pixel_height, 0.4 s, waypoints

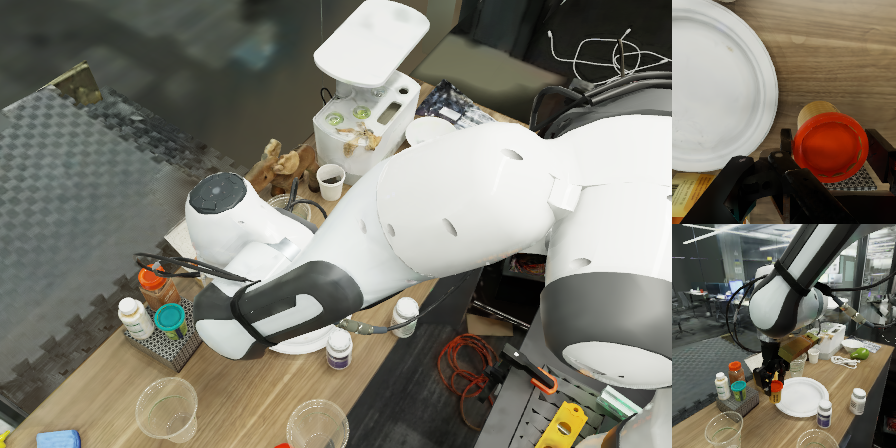R -149 831 403, -3 100 -2, -51 -4 -86, 51. Camera 978, 0 80 59, 100 0 0

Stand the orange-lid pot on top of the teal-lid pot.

R171298196502489496459
